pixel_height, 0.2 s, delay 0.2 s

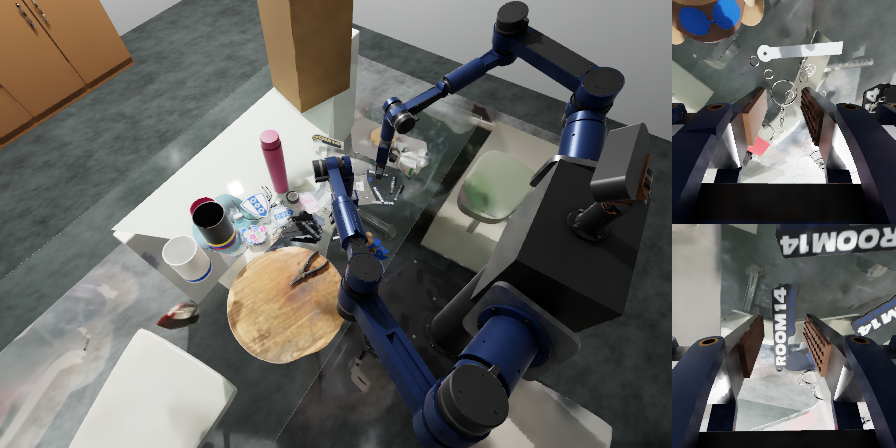R 176 1052 850, -1 100 0, -27 0 -96, 36. L 26 1050 609, -1 100 1, -97 -1 -23, 31. Camera 1066, 0 86 50, 100 0 0

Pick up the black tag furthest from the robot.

R380172015500500500501 L343224017500500500496
